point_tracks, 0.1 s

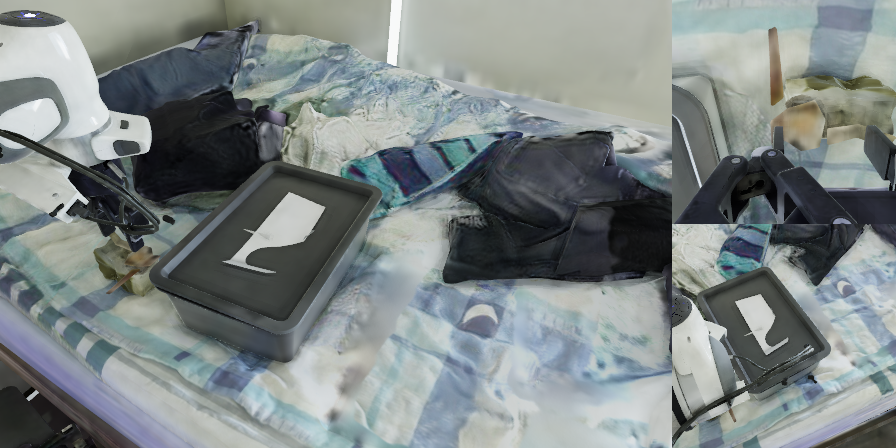R -342 21 742, -3 73 69, -86 -36 35, 60. Camera 657, 0 -76 -65
0: (99.0, 177.5, 0.660)
1: (140.9, 246.6, 0.728)
2: (105.7, 227.8, 0.756)

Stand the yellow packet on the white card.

0: (105.7, 196.6, 0.683)
1: (146.1, 261.7, 0.751)
2: (111.6, 243.3, 0.779)
